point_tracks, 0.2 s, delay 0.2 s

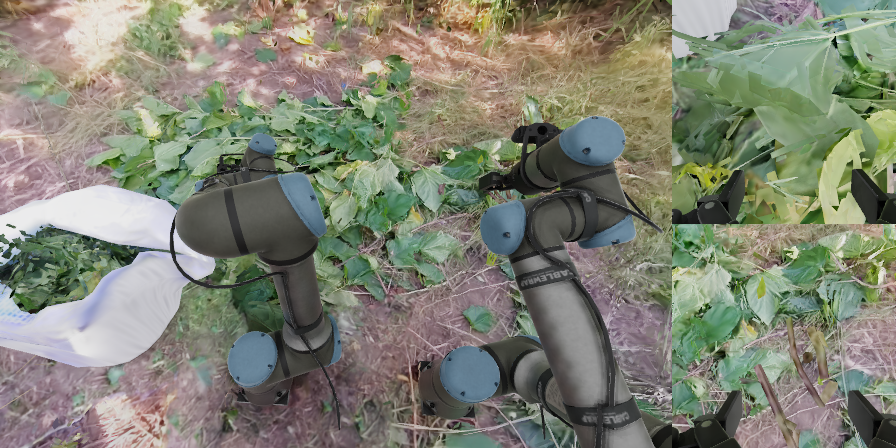R 399 -80 816, 5 13 99, 100 5 -6, 88. L -357 -48 1169, -52 57 64, -20 -81 55, 88. Camera 1015, 1 -57 -82
0: (529.5, 177.0, 0.697)
1: (480.9, 189.5, 0.819)
2: (527.4, 191.4, 0.813)
10: (243.1, 187.4, 1.092)
11: (230.6, 197.7, 1.199)
12: (231.5, 222.5, 1.139)

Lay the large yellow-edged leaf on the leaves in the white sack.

10: (243.8, 184.5, 1.096)
11: (231.5, 194.5, 1.203)
12: (232.2, 219.3, 1.144)
